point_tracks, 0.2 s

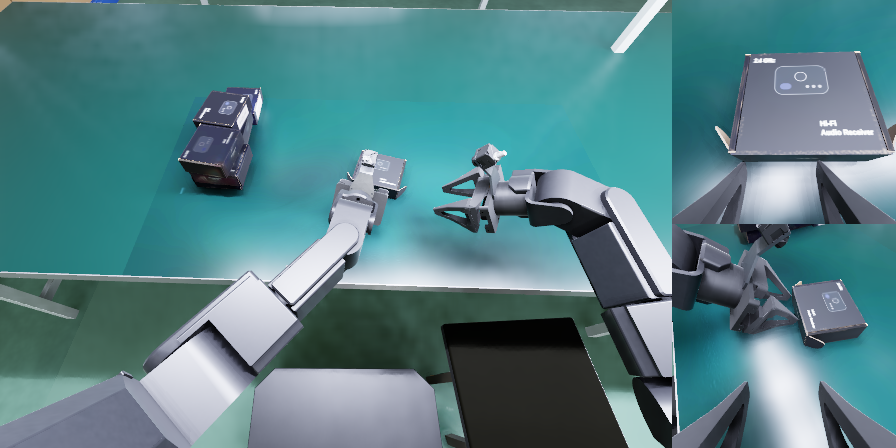R 203 -45 556, -75 -3 67, 44 -77 46, 54. L 62 -70 664, 21 -35 91, 96 26 -12, 53. Base. Camera 561, 0 -50 -87
0: (519.1, 198.0, 0.476)
1: (439.1, 214.7, 0.539)
2: (450.0, 185.9, 0.573)
10: (356.4, 209.5, 0.555)
11: (380.2, 196.8, 0.660)
12: (348.2, 188.7, 0.669)
base: (0.000, 0.000, 0.000)

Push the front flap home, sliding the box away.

0: (523.7, 198.0, 0.473)
1: (442.5, 215.3, 0.535)
2: (453.3, 185.6, 0.570)
10: (356.4, 206.6, 0.558)
11: (380.7, 194.4, 0.663)
12: (348.0, 186.3, 0.672)
